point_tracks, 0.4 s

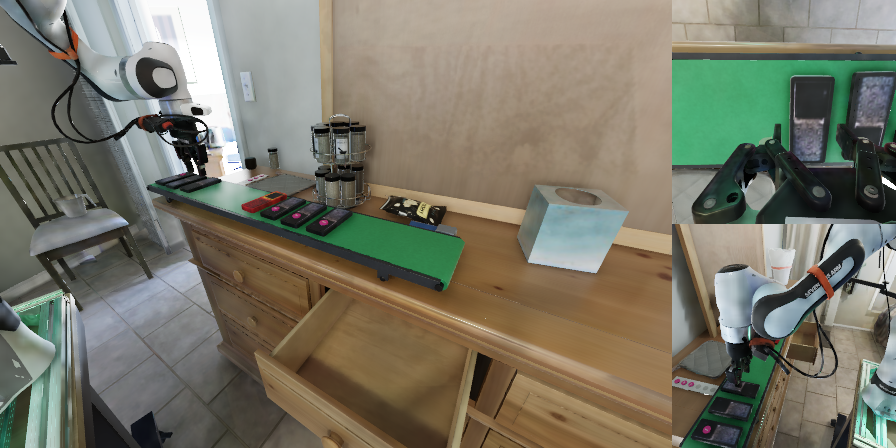R -456 -169 858, 2 87 49, -84 -25 48, 62. Camera 335, -4 -88 -47
0: (185.5, 134.2, 0.800)
1: (204.1, 174.3, 0.839)
2: (189.5, 170.5, 0.878)

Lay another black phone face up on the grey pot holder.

0: (187.2, 137.4, 0.817)
1: (205.7, 176.6, 0.852)
2: (190.6, 172.9, 0.895)
